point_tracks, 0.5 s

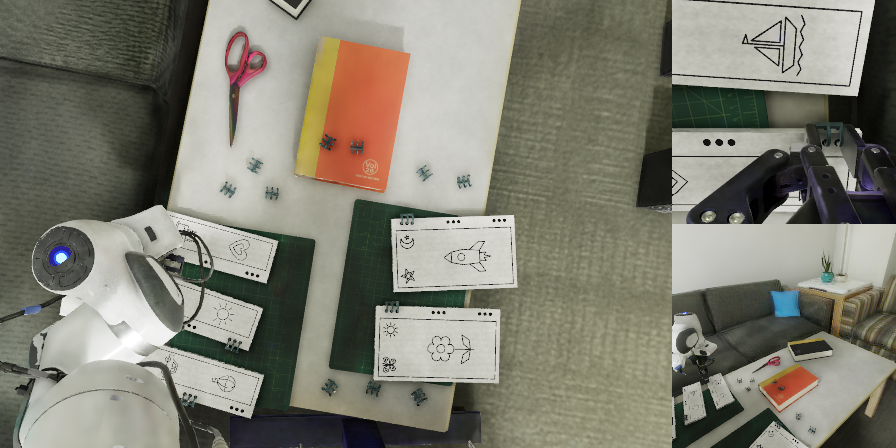R -305 51 923, -4 5 100, -96 -28 -3, 22. Camera 965, 5 -5 -100
0: (132.0, 254.3, 0.803)
1: (167.5, 257.6, 0.924)
2: (143.1, 250.6, 0.923)

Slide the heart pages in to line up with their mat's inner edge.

0: (151.5, 260.3, 0.805)
1: (180.3, 260.9, 0.925)
2: (164.1, 257.1, 0.924)
